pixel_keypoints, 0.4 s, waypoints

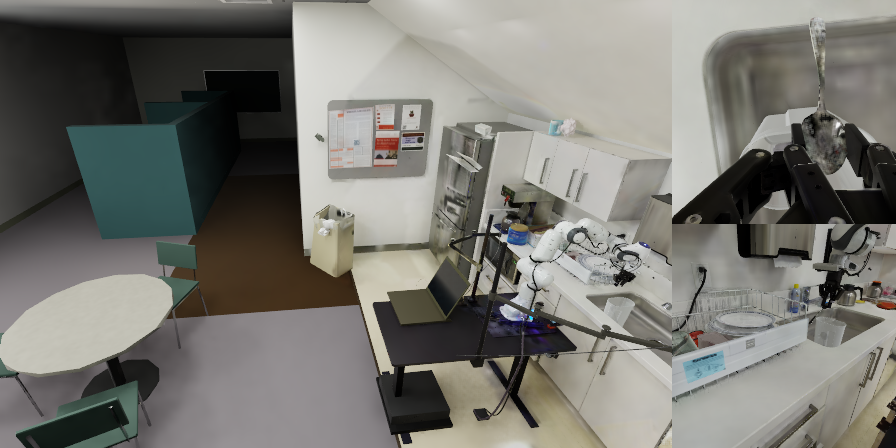R 1919 410 2376, 0 81 59, 100 -1 1, 35. Camera 1689, 0 -90 -43

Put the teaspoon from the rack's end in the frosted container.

R796562479792588459794588460
